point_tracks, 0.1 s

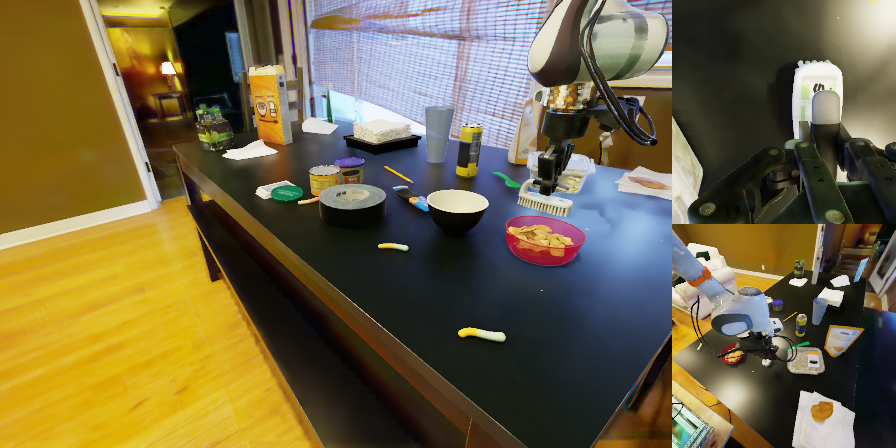R 466 -79 712, 5 89 45, -75 33 -57, 19. Camera 327, -6 -89 -45
0: (562.5, 132.2, 0.658)
1: (551.6, 185.5, 0.724)
2: (544.8, 190.4, 0.701)

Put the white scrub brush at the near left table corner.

0: (565.2, 121.9, 0.649)
1: (552.3, 178.0, 0.709)
2: (548.8, 180.4, 0.697)
